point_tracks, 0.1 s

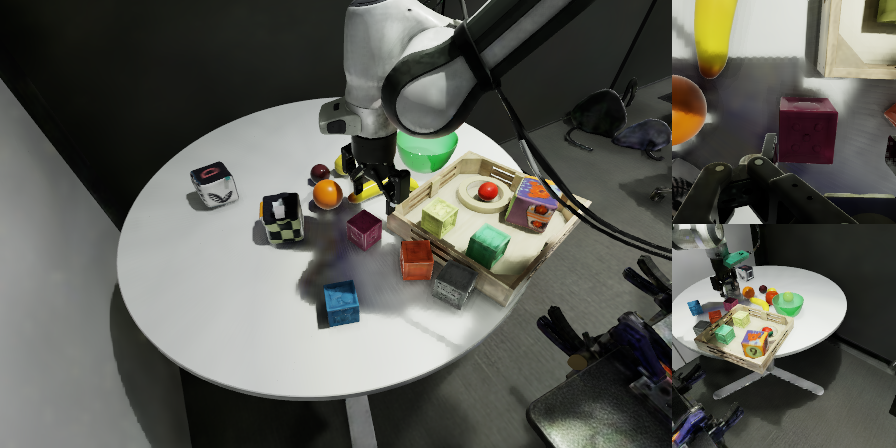R 74 -43 667, 8 69 72, 68 49 -55, 80. Camera 554, -8 -70 -71
0: (374.0, 149.5, 0.580)
1: (355.7, 190.7, 0.694)
2: (393.9, 214.2, 0.639)

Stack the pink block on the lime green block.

0: (367.2, 153.6, 0.588)
1: (351.0, 194.0, 0.702)
2: (387.2, 218.0, 0.645)
